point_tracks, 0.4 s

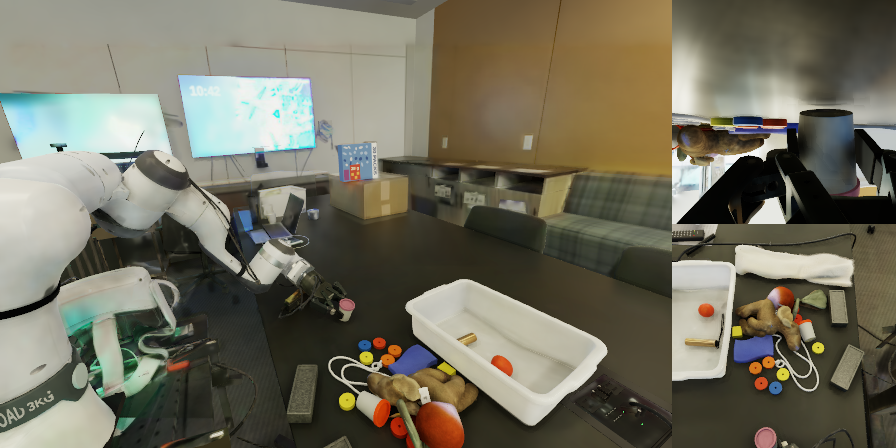R 26 274 857, 75 54 -39, 59 -27 76, 41. Camera 553, -5 -95 -30
0: (316.8, 287.5, 0.904)
1: (338.6, 316.8, 0.834)
2: (349.7, 306.7, 0.881)

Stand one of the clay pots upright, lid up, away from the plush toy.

0: (316.7, 288.4, 0.905)
1: (334.8, 321.1, 0.820)
2: (353.0, 304.5, 0.897)
